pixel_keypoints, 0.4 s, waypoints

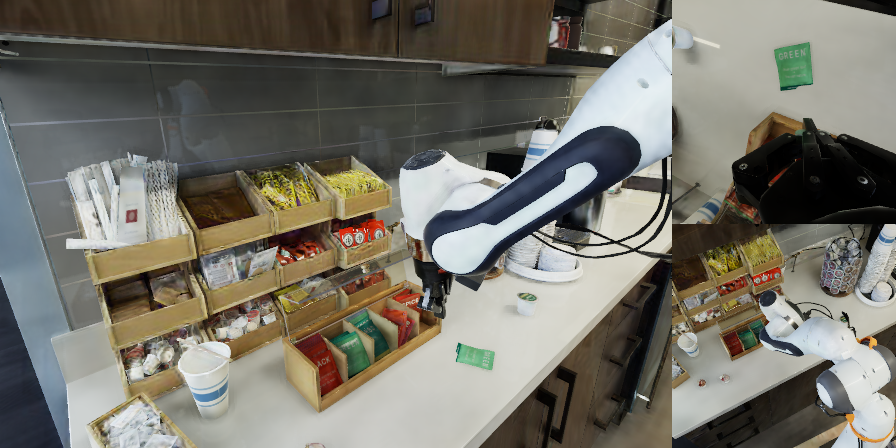R 213 181 731, 23 82 52, -56 55 -62, 0. Camera 524, -4 -95 -32

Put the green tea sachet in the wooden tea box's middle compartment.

R607577526618631532608662488
